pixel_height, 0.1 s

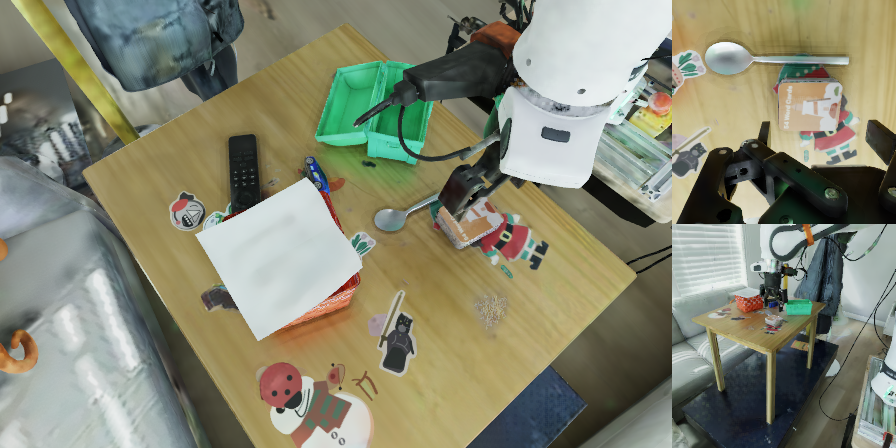R 183 476 269, 0 100 0, 86 0 51, 88. Camera 550, 0 90 44, 100 0 0

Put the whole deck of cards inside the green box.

R477207048500502500500
